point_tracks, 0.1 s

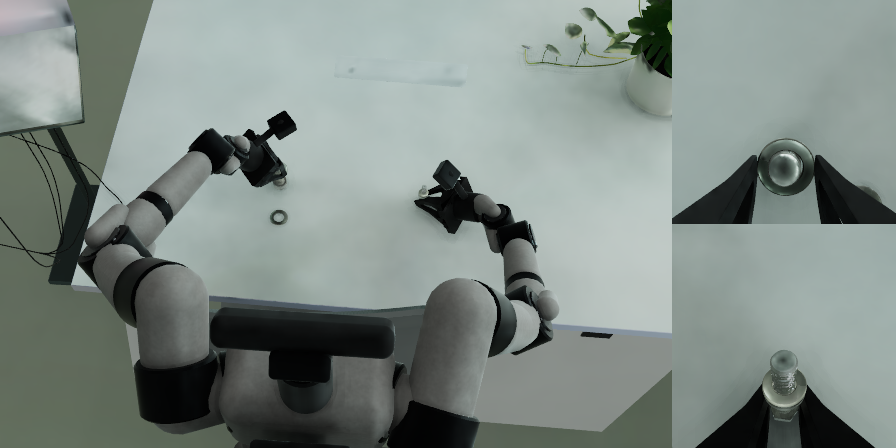R 178 -49 1526, -77 -14 62, 50 -75 44, 17. L -120 -114 1501, 47 16 87, 54 72 -43, 36. Camera 1297, 0 -51 -86
0: (473.8, 207.3, 1.451)
1: (418.2, 206.7, 1.518)
2: (426.2, 193.4, 1.534)
10: (242.3, 153.5, 1.397)
11: (283.8, 177.5, 1.489)
12: (269.7, 158.4, 1.513)

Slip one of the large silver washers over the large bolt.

0: (473.8, 207.3, 1.451)
1: (420.0, 203.5, 1.522)
2: (424.4, 196.4, 1.530)
10: (242.6, 155.6, 1.401)
11: (283.4, 178.4, 1.495)
12: (270.5, 161.0, 1.516)
